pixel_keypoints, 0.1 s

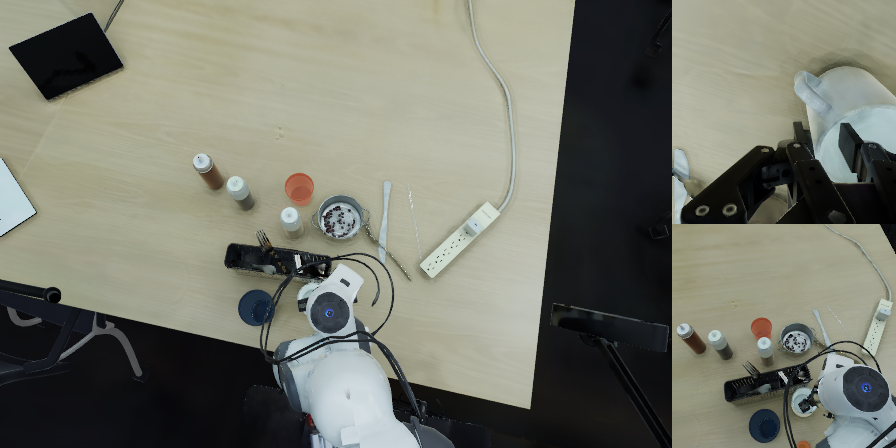R -21 182 1195, -2 8 100, -99 15 -4, 32. Camera 1284, 0 -26 -97

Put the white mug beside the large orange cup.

R492613502501606502483610502
